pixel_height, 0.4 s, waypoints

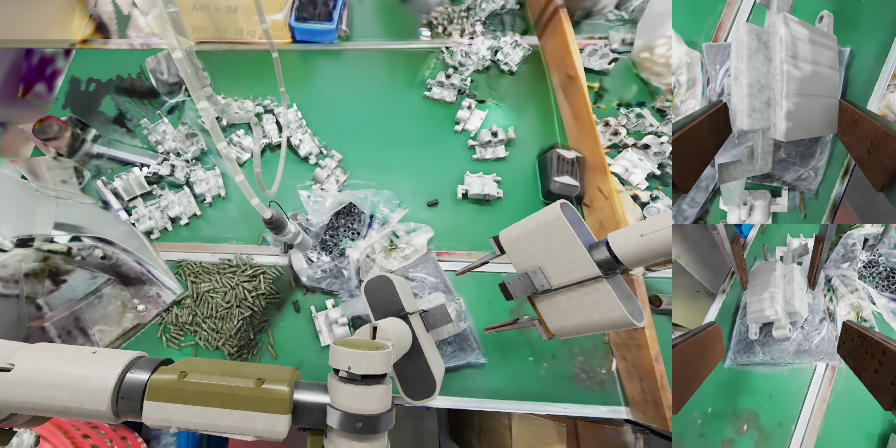R 203 494 54, -50 85 -17, -34 -1 94, 84. L 121 548 21, 37 92 12, 34 -1 -94, 76. Camera 672, -3 94 34, 100 4 0

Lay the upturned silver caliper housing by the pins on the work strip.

R449312122498500503501 L420322124500500500459
